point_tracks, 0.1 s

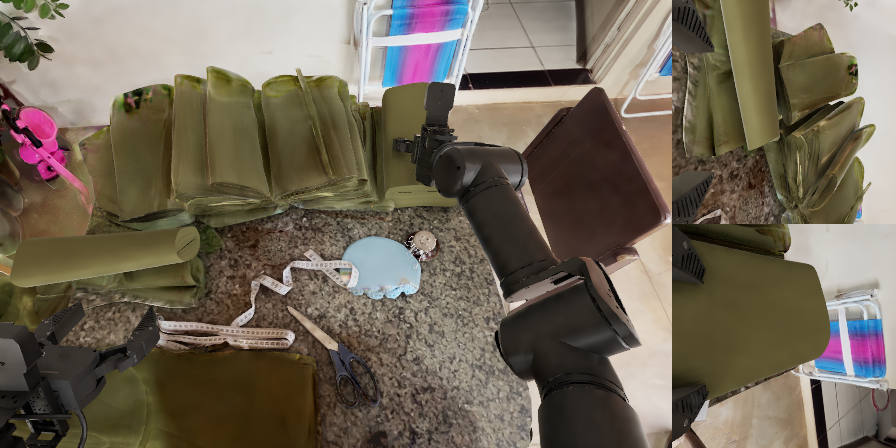R 202 -184 904, 8 -27 96, 99 10 -5, 87. L -345 130 628, 3 -45 89, 100 6 0, 108. Camera 754, 1 -49 -87
0: (430.9, 149.5, 0.788)
1: (400.0, 142.9, 0.906)
2: (446.1, 146.9, 0.901)
10: (76.5, 361.5, 0.521)
11: (162.2, 306.6, 0.627)
12: (83.4, 302.0, 0.628)

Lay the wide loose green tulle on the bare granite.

0: (429.8, 149.9, 0.796)
1: (398.8, 143.4, 0.913)
2: (445.1, 147.3, 0.908)
